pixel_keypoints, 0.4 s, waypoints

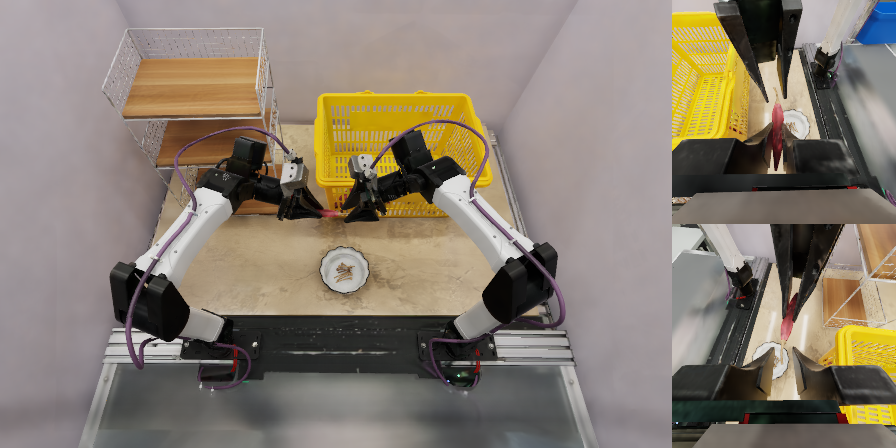R 26 -28 810, -92 33 24, -18 -86 48, 31. L -41 -31 804, 95 22 22, -8 86 -50, 12. Camera 957, 1 -48 -88

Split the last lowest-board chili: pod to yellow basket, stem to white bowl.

R561457500512490506511477489 L431462500481487503483473499
